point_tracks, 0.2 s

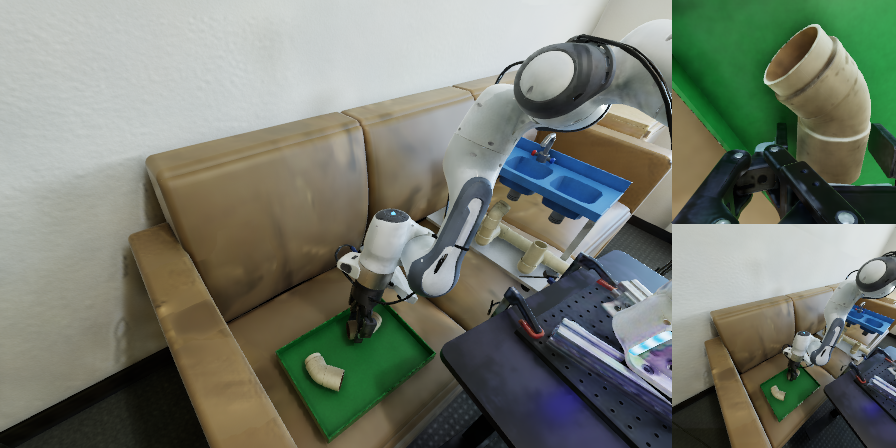R 51 280 855, -20 87 45, 18 48 -86, 63. Camera 820, 7 -75 -66
0: (366.4, 295.1, 0.801)
1: (351.7, 318.8, 0.890)
2: (359.2, 343.0, 0.819)

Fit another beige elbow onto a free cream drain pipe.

0: (365.9, 295.6, 0.802)
1: (351.2, 319.4, 0.891)
2: (358.6, 343.3, 0.820)
